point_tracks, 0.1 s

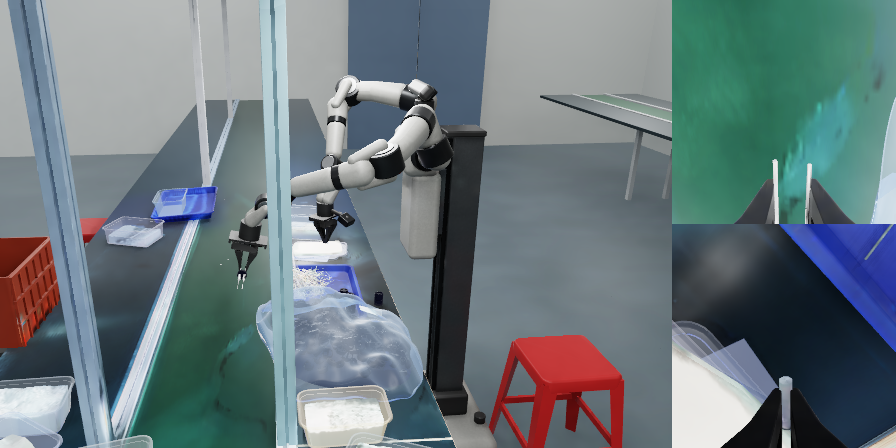R -36 53 1993, 0 94 34, -61 27 -74, 3. L -255 120 1625, -21 93 31, 97 18 14, 13. Camera 833, 0 -94 -34
0: (325.2, 205.9, 1.952)
1: (327.6, 238.7, 2.002)
2: (323.3, 240.7, 1.984)
10: (250.7, 227.3, 1.587)
11: (249.3, 268.6, 1.627)
12: (237.2, 266.6, 1.623)

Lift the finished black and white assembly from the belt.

0: (322.3, 201.8, 1.978)
1: (324.3, 234.3, 2.027)
2: (321.0, 236.1, 2.011)
10: (251.9, 215.0, 1.588)
11: (249.3, 256.4, 1.627)
12: (239.4, 254.7, 1.623)
